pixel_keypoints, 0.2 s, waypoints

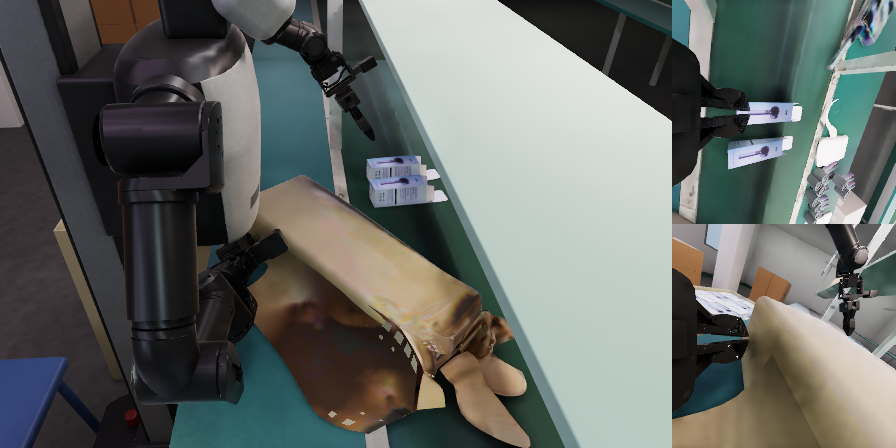R -212 36 1239, 2 -28 96, 50 84 23, 3. L 110 -267 1559, 56 74 39, 16 36 -92, 3. Camera 818, 0 -81 -58

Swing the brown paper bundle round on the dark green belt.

R412537504419504502426519503 L514323500536372503535370497
